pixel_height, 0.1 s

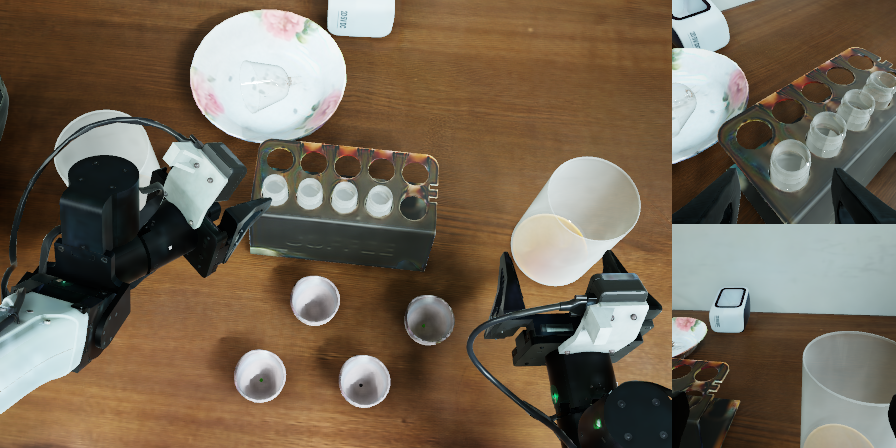R 243 672 238, -6 9 99, 100 4 5, 99. L -65 725 335, 68 41 60, 67 -4 -74, 45. Camera 856, 4 92 38, 100 -4 0

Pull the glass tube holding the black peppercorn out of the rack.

R558265184 L247189138505503501499
